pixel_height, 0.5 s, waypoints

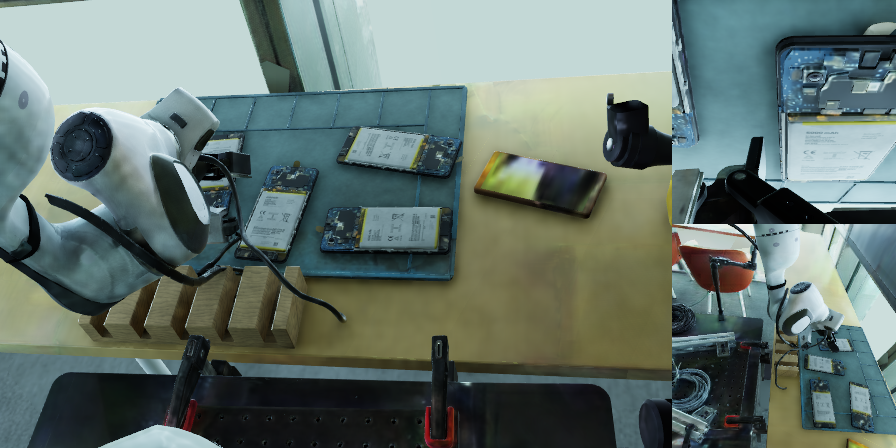R -314 698 718, 5 78 62, -100 0 7, 88. Camera 714, -14 75 64, 98 19 0

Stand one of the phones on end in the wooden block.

R210173012501500500500
